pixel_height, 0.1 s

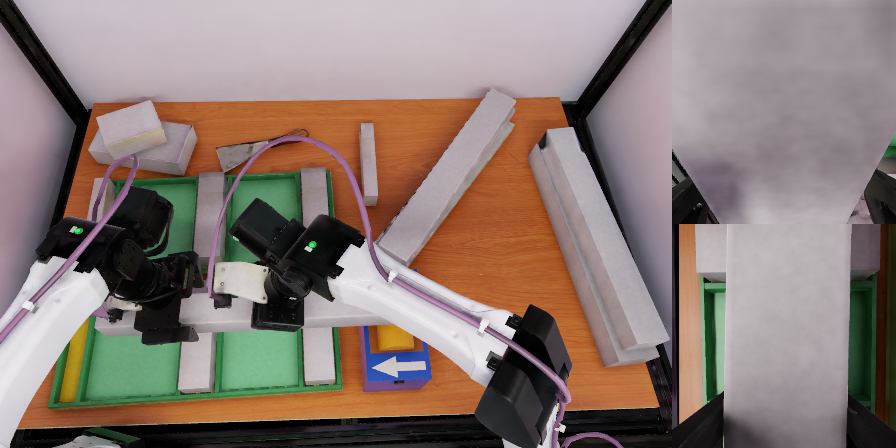R -97 712 229, -40 92 -3, -4 2 100, 49. L -204 715 227, 29 96 0, -3 0 100, 80. Camera 870, 2 88 47, 100 -2 0

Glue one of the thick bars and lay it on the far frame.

R257305160501500505494 L192309154500499502500
